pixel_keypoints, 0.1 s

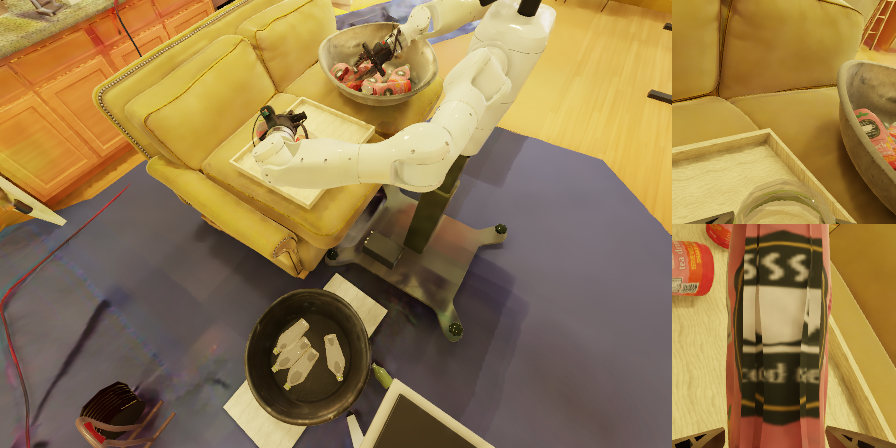R 81 -608 1225, -81 52 27, -54 -84 0, 33. L -149 -321 906, -6 -63 78, 88 -40 -26, 29. Camera 1127, -2 -52 -85

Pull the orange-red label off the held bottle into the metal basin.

R547238505526275510521263510 L448379491455356504444365497
